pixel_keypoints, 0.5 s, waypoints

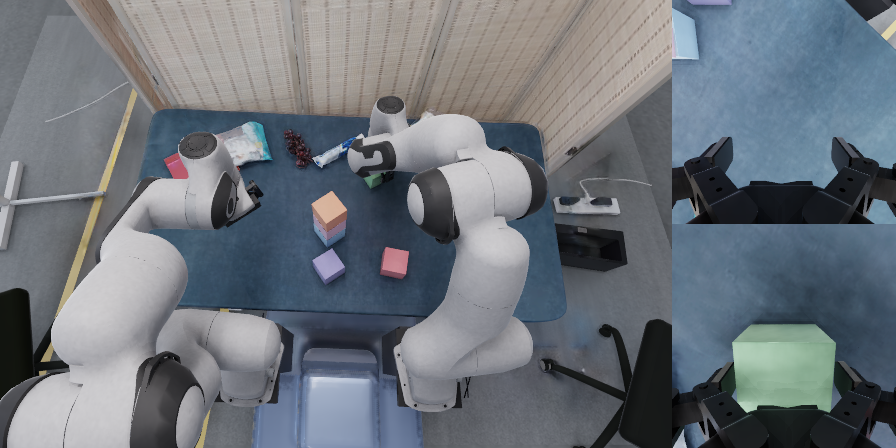R 134 -180 1219, 0 36 93, 50 81 -31, 85. L -253 -29 975, -1 35 94, -81 55 -21, 85. Camera 1123, 0 -36 -93

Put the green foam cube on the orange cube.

R543390501536411494543429508 L393455500387501499423467501
